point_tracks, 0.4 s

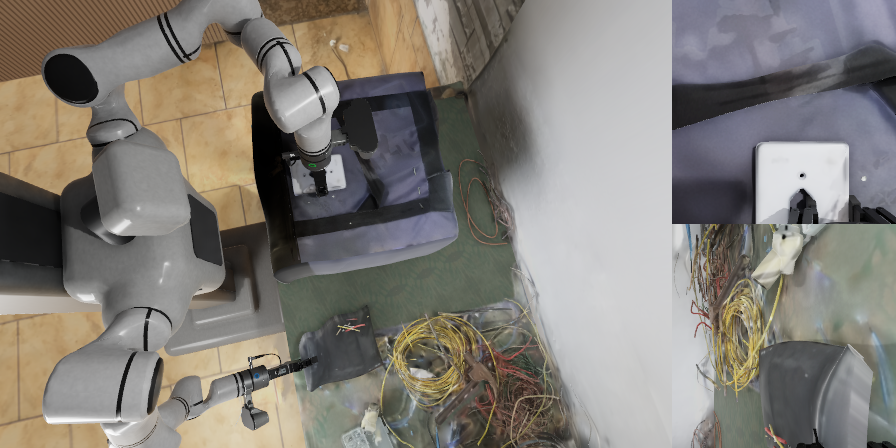R -72 390 990, 83 -8 55, -50 32 81, 27. L -35 -89 767, 0 22 98, 18 96 -22, 32. Camera 1104, 0 -23 -97
0: (271.9, 373.5, 0.924)
1: (314.7, 360.1, 0.971)
2: (307.5, 360.1, 1.009)
10: (317.5, 162.5, 0.650)
11: (322.3, 194.7, 0.762)
12: (318.3, 173.0, 0.773)

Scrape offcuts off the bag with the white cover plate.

0: (272.7, 372.5, 0.927)
1: (313.3, 359.1, 0.984)
2: (310.2, 359.2, 1.000)
10: (317.6, 162.7, 0.650)
11: (321.1, 188.2, 0.765)
12: (319.6, 179.8, 0.769)
